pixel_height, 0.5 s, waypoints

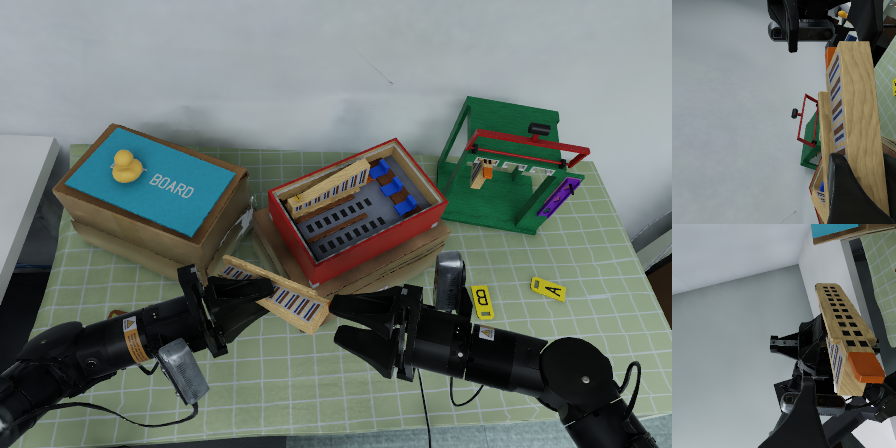R 53 482 163, -93 24 28, 15 94 -30, 50. L -39 515 202, 93 -4 35, 15 94 -30, 18. Camera 849, 8 86 51, 100 -9 0

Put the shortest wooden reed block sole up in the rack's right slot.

R314319351497493502501 L264296334500500500485
